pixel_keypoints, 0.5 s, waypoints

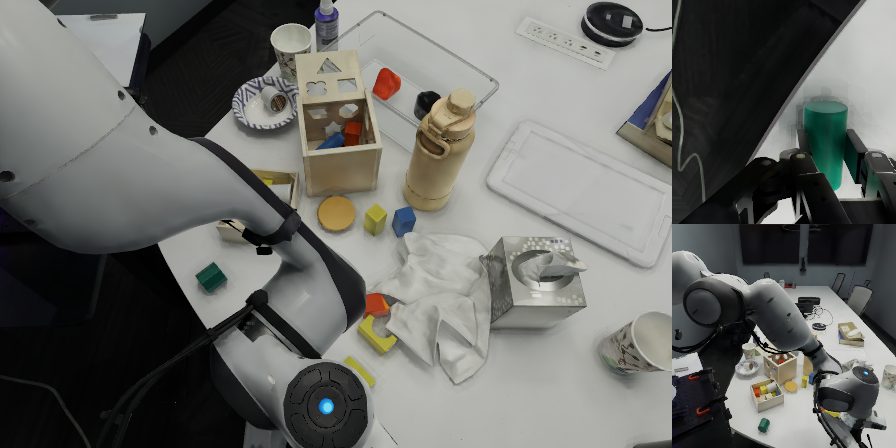R -4 302 654, 1 45 89, 2 -89 45, 29. Camera 745, 0 -45 -89

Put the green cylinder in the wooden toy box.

R484714489487741502487720482
